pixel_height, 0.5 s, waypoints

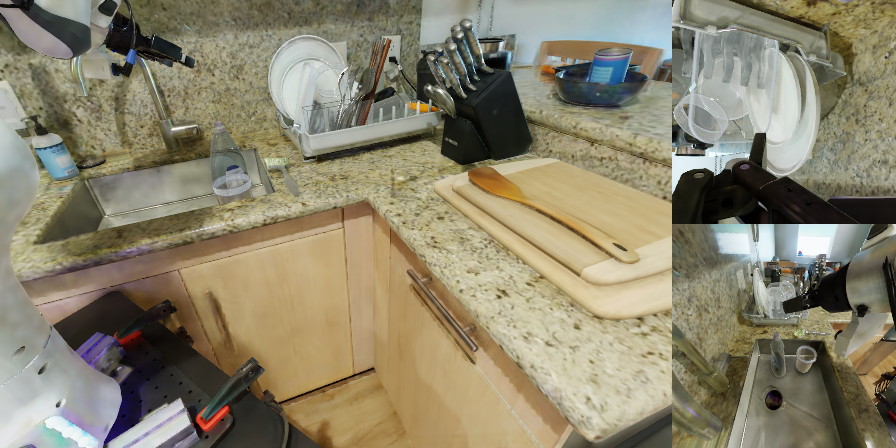R -368 88 864, 52 53 67, -79 0 61, 89. Camera 522, -4 55 84, 100 7 0

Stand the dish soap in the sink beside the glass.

done
